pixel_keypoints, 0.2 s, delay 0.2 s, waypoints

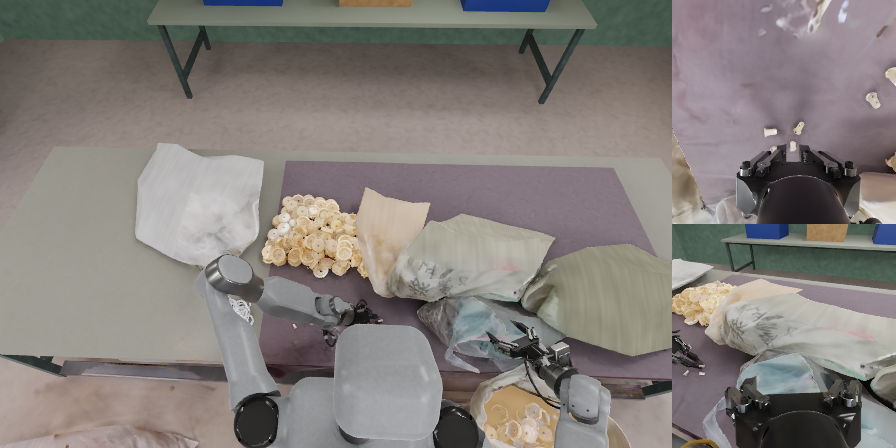R 496 312 1135, -28 -30 91, 93 -31 18, 88. L 159 354 1367, 65 28 71, -23 -82 53, 16. Camera 1350, -1 -55 -84

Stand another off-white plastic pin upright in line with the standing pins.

L523640500542642497544649503
